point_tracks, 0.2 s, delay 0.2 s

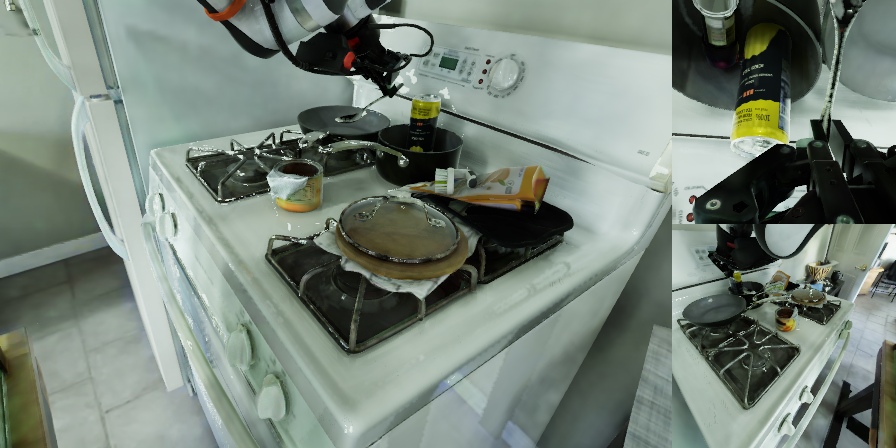R 105 -267 773, 51 48 72, -59 -41 69, 12. Camera 348, 4 -84 -53
0: (360.9, 40.0, 0.687)
1: (394.5, 90.8, 0.762)
2: (383.5, 88.1, 0.784)

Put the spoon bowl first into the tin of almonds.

0: (344.9, 47.4, 0.632)
1: (388.0, 89.4, 0.712)
2: (380.9, 87.1, 0.726)
